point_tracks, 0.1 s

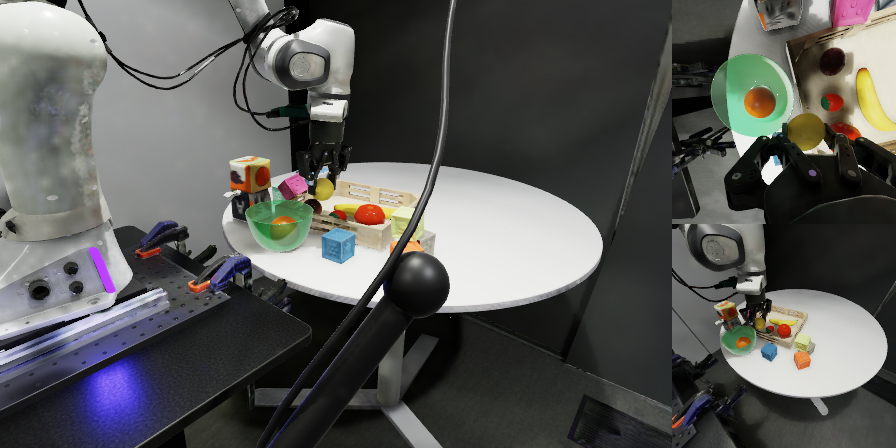R -32 -80 985, -9 90 43, 74 -23 64, 52. Camera 437, 0 -92 -39
0: (326.2, 136.9, 0.933)
1: (309.8, 191.7, 0.962)
2: (333.7, 186.0, 1.008)

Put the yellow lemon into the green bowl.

0: (310.5, 131.6, 0.926)
1: (302.4, 185.1, 0.971)
2: (313.2, 182.3, 0.991)
